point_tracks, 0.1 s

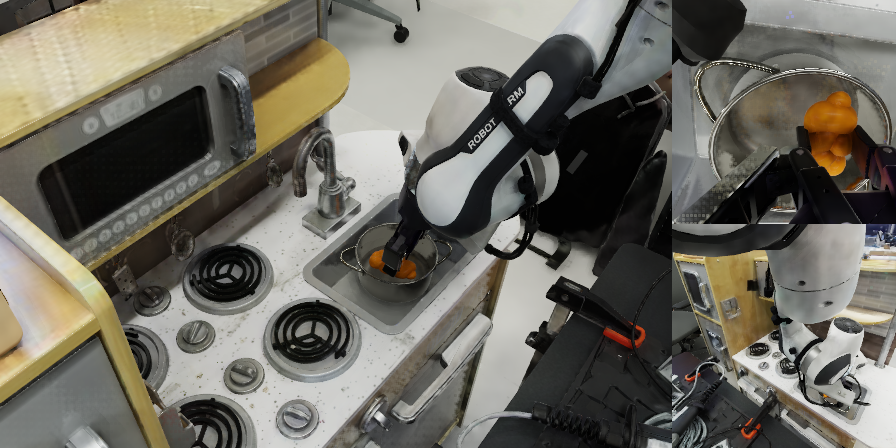R 93 58 995, -23 67 71, -52 53 -67, 36. Camera 804, 0 -71 -70
0: (422.2, 208.4, 0.910)
1: (405.0, 251.7, 1.014)
2: (388.4, 272.3, 0.976)

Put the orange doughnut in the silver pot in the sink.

0: (415.8, 216.1, 0.928)
1: (393.0, 262.5, 1.022)
2: (387.1, 270.0, 1.008)
